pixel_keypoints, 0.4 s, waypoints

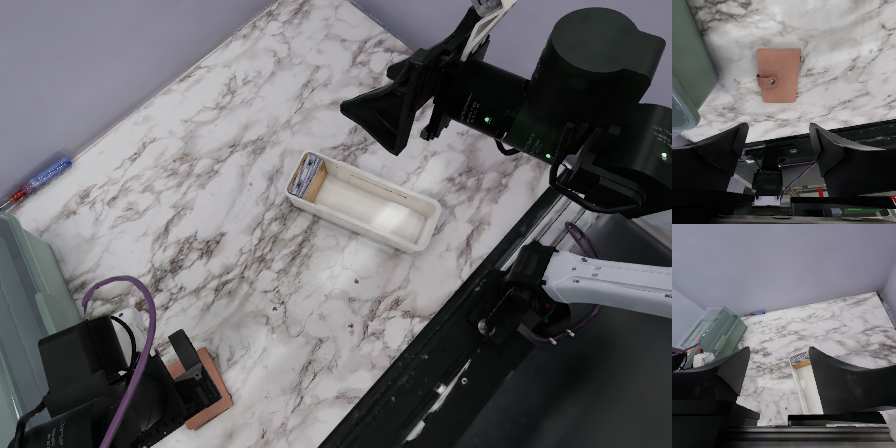R 46 -148 450, -81 -49 31, 58 -61 55, 88. L -216 250 575, -7 16 98, 84 -53 14, 87. Camera 752, 0 -31 -95

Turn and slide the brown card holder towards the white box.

L333799623389734599325795598
